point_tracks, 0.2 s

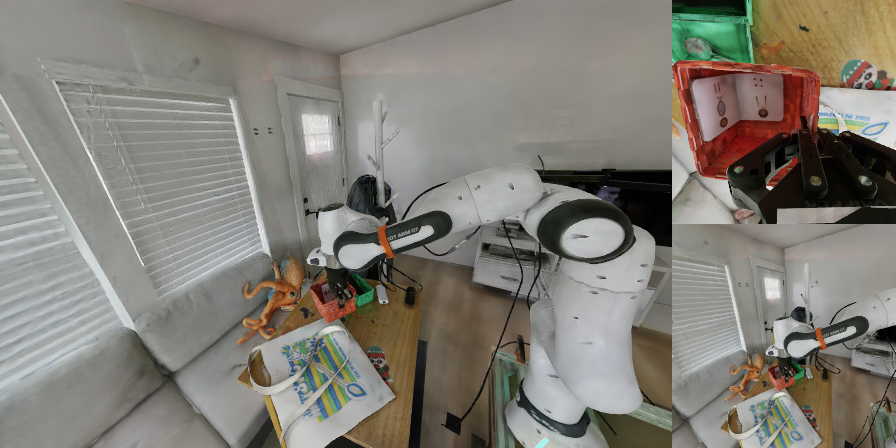R 16 269 715, 8 92 38, 51 29 -81, 5. Camera 654, -9 -93 -36
0: (337.9, 274.9, 0.669)
1: (338.9, 302.4, 0.725)
2: (342.9, 306.9, 0.705)

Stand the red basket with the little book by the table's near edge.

0: (354.2, 276.8, 0.658)
1: (352.9, 304.8, 0.713)
2: (357.1, 308.3, 0.698)
